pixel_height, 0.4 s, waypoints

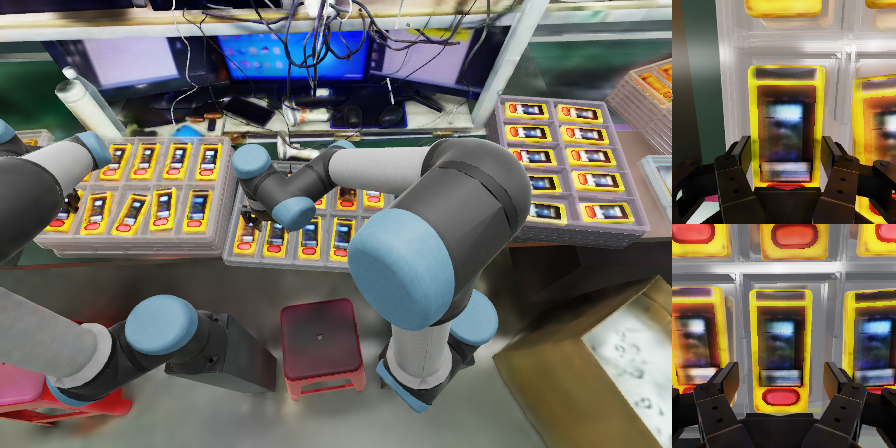R -171 850 448, 1 100 0, 100 -1 -7, 68. L -736 805 488, -17 98 0, 98 17 1, 55. Camera 925, 0 88 48, 100 0 0

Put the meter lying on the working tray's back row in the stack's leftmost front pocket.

R274228075500500500499 L057204134499501499514
